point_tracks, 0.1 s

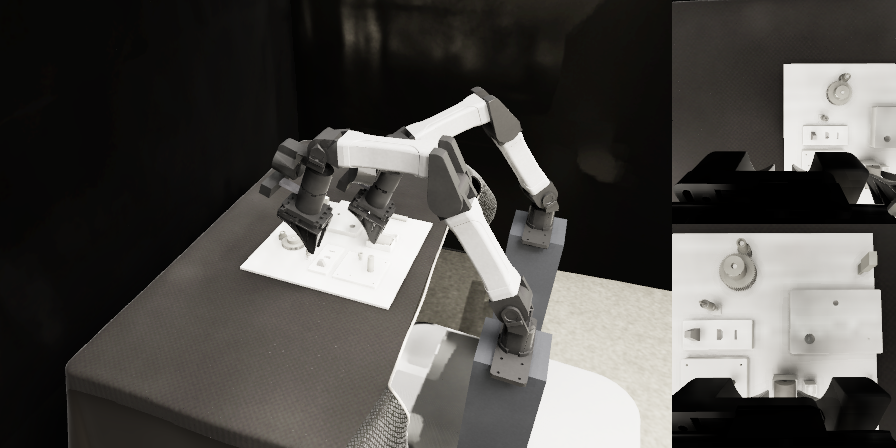R 106 29 1414, -34 71 62, 39 -49 78, 43. L -46 48 1221, -28 73 62, 40 -50 77, 26. Camera 819, 0 -85 -53
0: (396.1, 200.9, 1.340)
1: (373.1, 241.7, 1.390)
2: (381.3, 229.3, 1.439)
10: (329.9, 204.9, 1.147)
11: (319.5, 240.4, 1.239)
12: (310.6, 251.5, 1.203)

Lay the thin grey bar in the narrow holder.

0: (399.1, 198.6, 1.338)
1: (377.2, 240.5, 1.386)
2: (385.2, 228.1, 1.435)
10: (329.8, 204.9, 1.147)
11: (319.6, 240.4, 1.239)
12: (310.6, 251.5, 1.203)
